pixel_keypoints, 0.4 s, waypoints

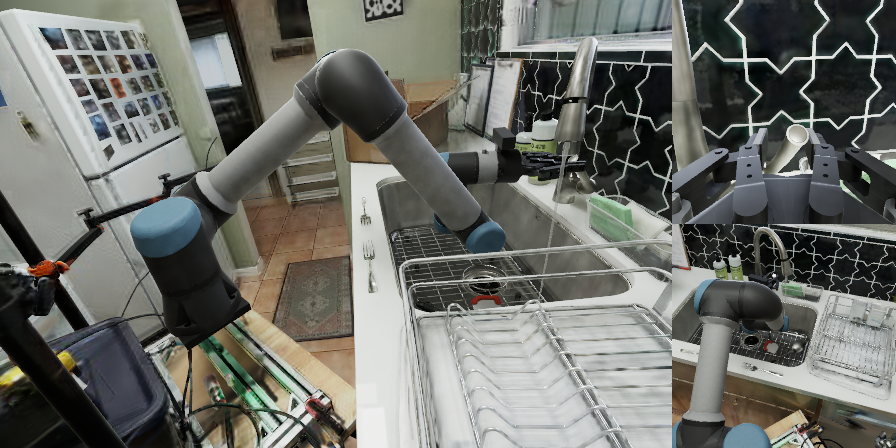R 509 -131 714, 98 -1 -22, -19 48 -86, 34. Camera 429, -17 -88 -45

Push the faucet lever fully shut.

R672412508725401512736414505
